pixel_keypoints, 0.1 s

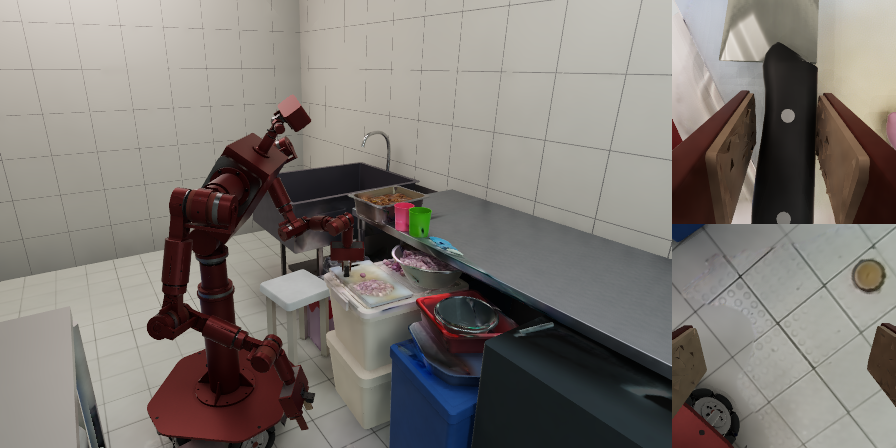R -95 607 1392, 33 89 31, -12 36 -92, 74. L 46 194 1949, -1 75 66, 100 0 1, 24. Base. Head 32 58. Camera 908, 0 -94 -34

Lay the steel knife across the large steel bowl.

R457742500 L513528487515558486511557488 B500500500 E500500
